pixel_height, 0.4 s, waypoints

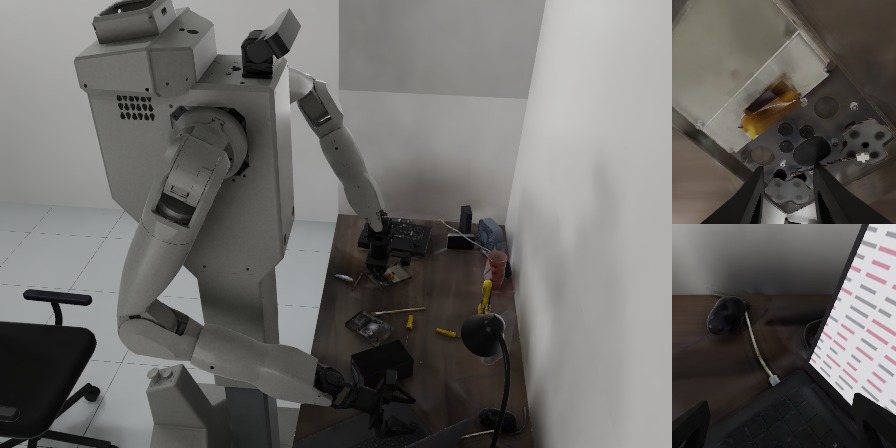R 175 1219 982, 93 35 -10, -11 0 -99, 89. L 138 1315 1633, 2 99 11, -26 11 -96, 30. Base. Camera 1334, 0 56 83, 100 0 0

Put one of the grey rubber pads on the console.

R410415115 L378274018500500500501 B500500500
